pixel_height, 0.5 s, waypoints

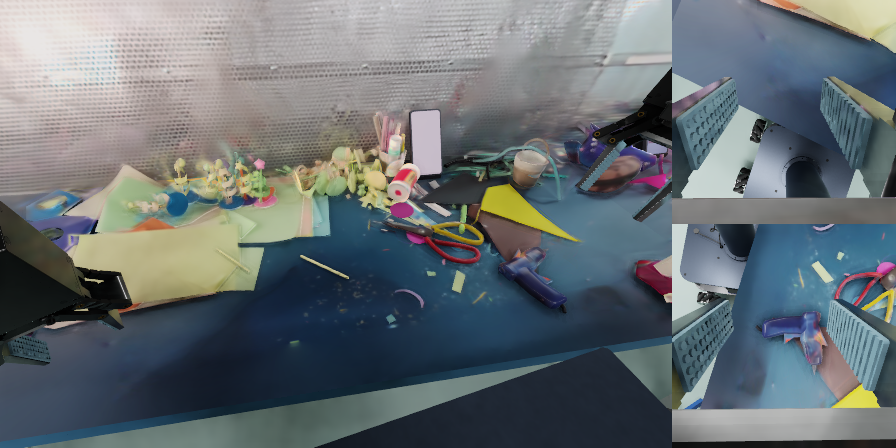R 368 260 340, -42 88 -20, -43 0 90, 65. L -266 305 169, -21 93 31, 82 -1 57, 57. Base. Head -16 42. Camera 466, 0 67 74, 100 0 0

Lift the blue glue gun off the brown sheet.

R612198206500500500501 L078334161500500500502 B524506502 E500500
